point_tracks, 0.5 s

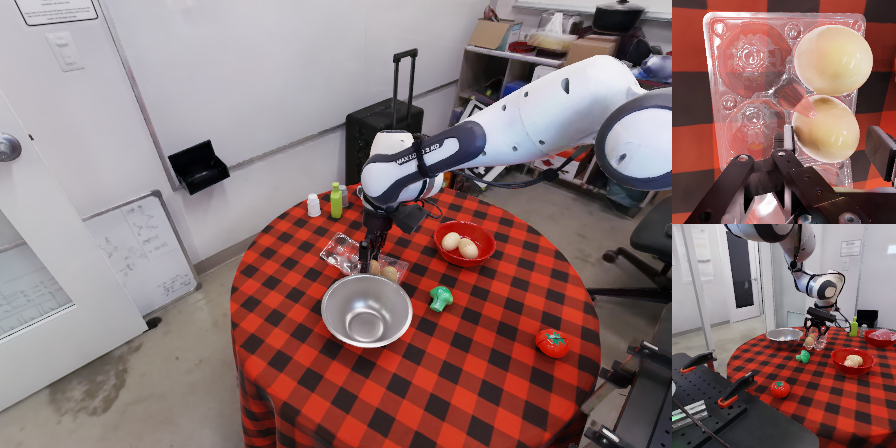R 84 110 901, -12 91 39, -48 29 -83, 56. Camera 699, -4 -78 -63
0: (376.5, 224.3, 0.854)
1: (374.5, 261.4, 0.933)
2: (362.6, 273.1, 0.870)

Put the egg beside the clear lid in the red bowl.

0: (377.8, 225.0, 0.853)
1: (372.6, 265.3, 0.913)
2: (367.4, 270.4, 0.886)
